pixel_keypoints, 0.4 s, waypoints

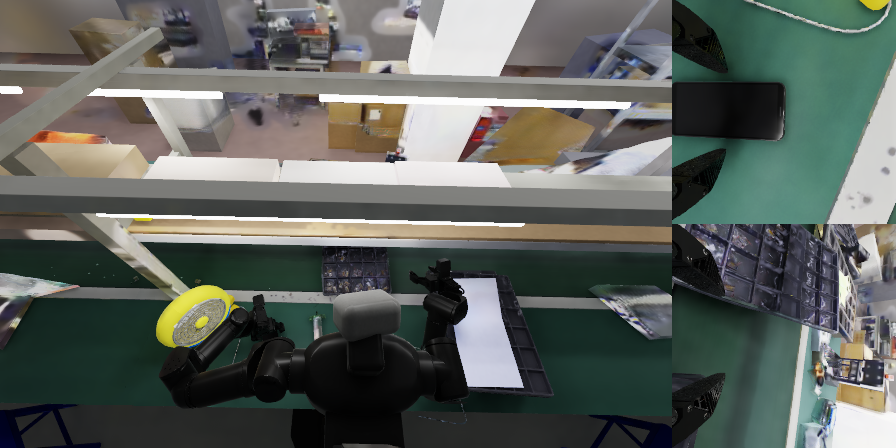R 398 214 1218, -22 -25 94, 97 -18 18, 92. L -316 541 1224, -2 62 78, 94 -25 22, 92. Camera 1307, 2 -62 -78

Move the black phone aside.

L430656500443663496427671504
